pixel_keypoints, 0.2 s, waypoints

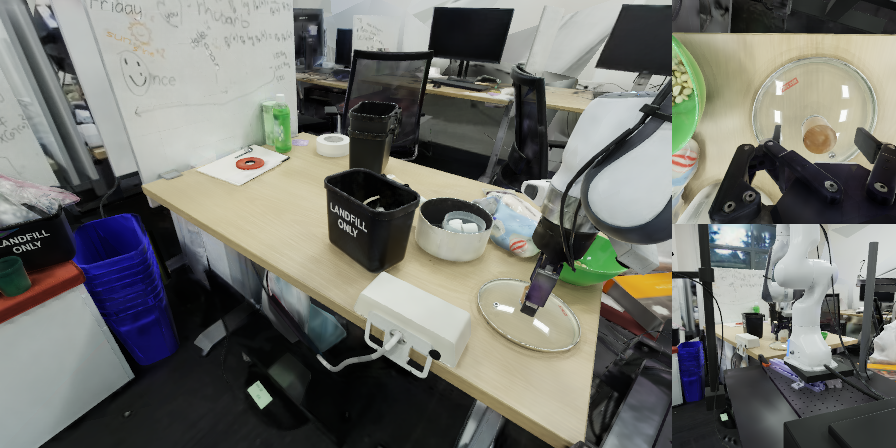R 349 133 577, -2 84 54, -61 41 -68, 88. Camera 459, 2 -84 -54

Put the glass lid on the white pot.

R721530500699596478690629524
